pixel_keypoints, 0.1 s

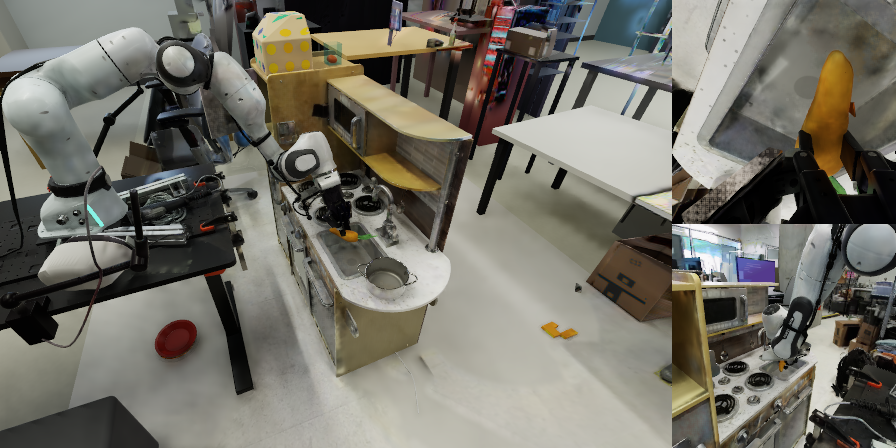R 32 24 1141, 32 91 26, 57 -41 72, 28. Camera 786, -1 -78 -63

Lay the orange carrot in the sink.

R505493511514543518518538500
